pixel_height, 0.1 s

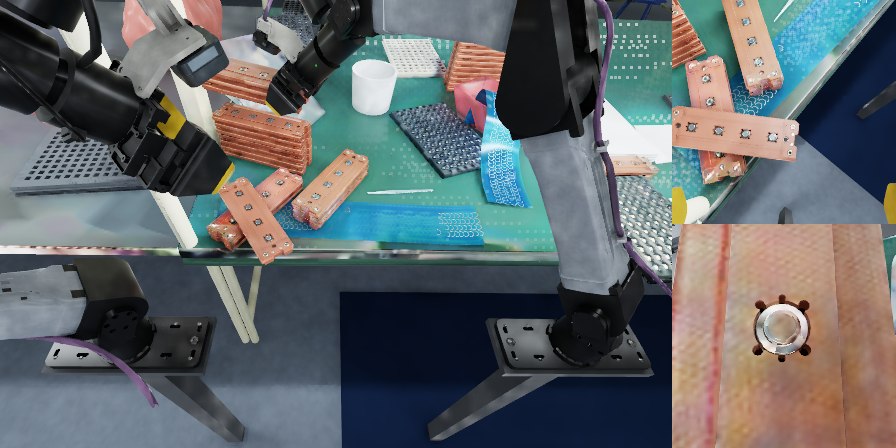R -90 331 583, -64 73 25, 33 -3 94, 60. L -135 228 291, 49 75 44, 66 0 -75, 81. Camera 498, 2 77 64, 100 -3 0

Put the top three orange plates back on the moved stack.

R284108141497500496460 L202149270500500500499
